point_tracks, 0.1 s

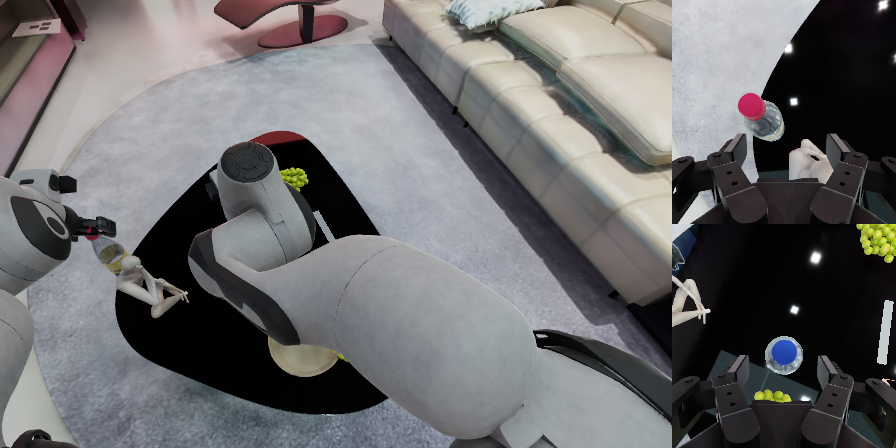R -193 22 736, -23 32 92, 80 -47 37, 62. L -545 24 733, -11 21 97, 98 -12 14, 70. Camera 865, 0 -62 -78
0: (249.4, 215.2, 0.626)
1: (233.4, 242.7, 0.721)
2: (266.0, 225.0, 0.752)
10: (53.8, 223.0, 0.617)
11: (114.2, 232.2, 0.740)
12: (70.6, 237.0, 0.727)

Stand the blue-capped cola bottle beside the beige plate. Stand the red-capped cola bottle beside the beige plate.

0: (249.3, 215.5, 0.626)
1: (233.0, 243.0, 0.721)
2: (265.7, 225.4, 0.751)
10: (42.0, 210.7, 0.631)
11: (99.4, 221.0, 0.756)
12: (55.0, 234.0, 0.733)
